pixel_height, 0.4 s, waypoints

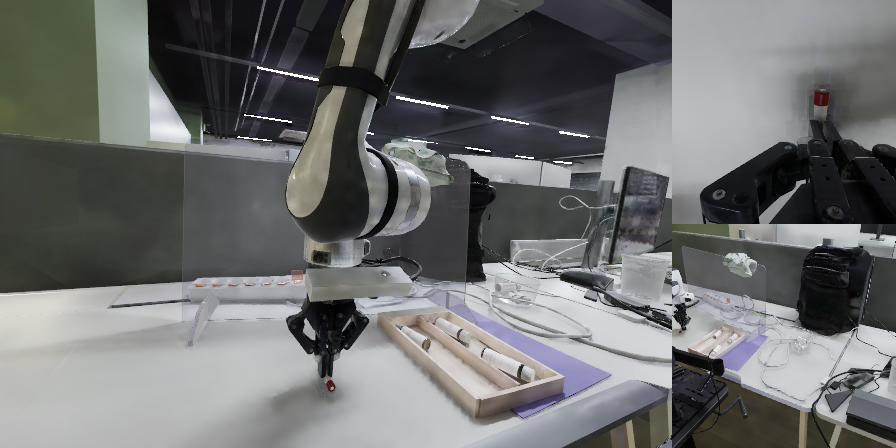R -2 267 405, -1 100 -1, -95 -2 -32, 7. Camera 290, 1 10 99, 100 -5 0

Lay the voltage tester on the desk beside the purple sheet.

R328370018501501498493
